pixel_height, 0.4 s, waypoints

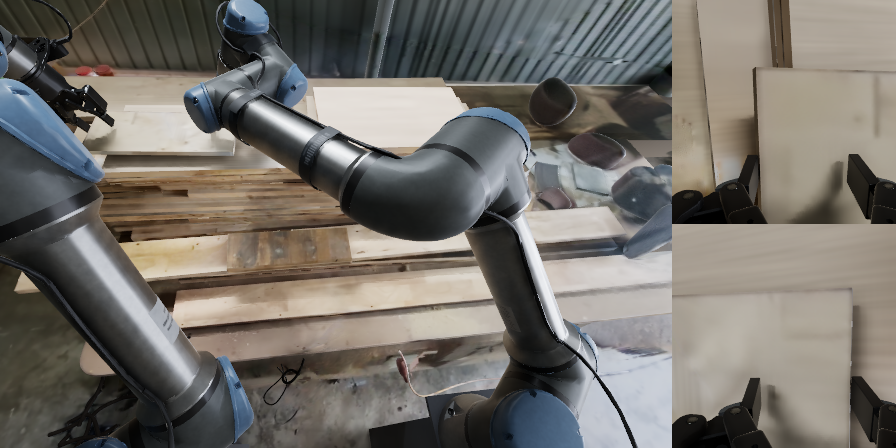R -239 566 676, -34 93 13, 94 33 9, 62. L -540 568 652, 31 93 18, 94 -33 7, 62. Camera 849, 7 82 57, 100 -9 0

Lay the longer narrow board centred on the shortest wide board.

R226125290500499501499 L105124283500500499499
